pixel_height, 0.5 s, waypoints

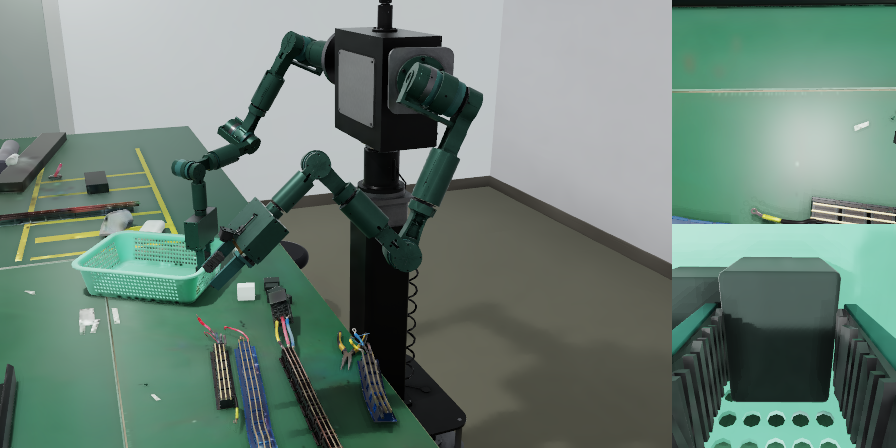R -408 858 1990, 0 100 1, 22 -1 98, 35. L -241 564 1261, -69 67 -27, -34 2 94, 80. Base. Camera 907, 0 34 94, 100 0 0

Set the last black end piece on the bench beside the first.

R203227172502498512487 L214273343 B500500500
